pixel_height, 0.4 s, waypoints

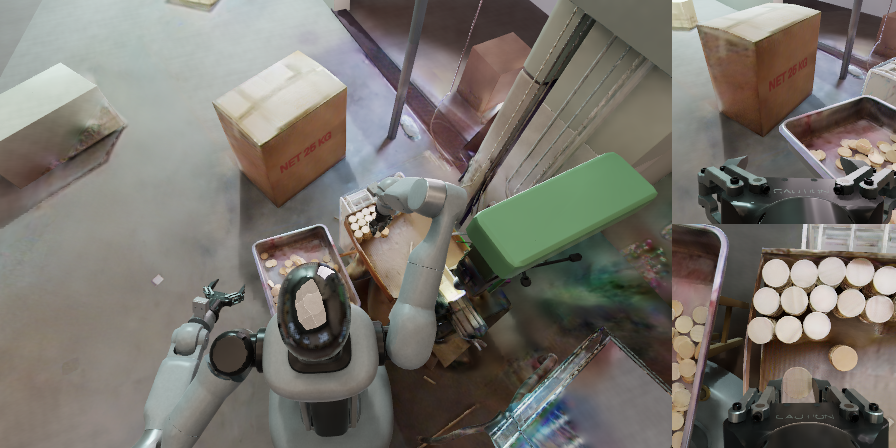R 157 1319 648, -6 100 -4, 84 8 54, 33. L -388 1260 424, 16 58 80, 98 0 -19, 101. Camera 2044, -1 89 46, 100 1 0

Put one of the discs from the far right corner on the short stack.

R379233728500499501495
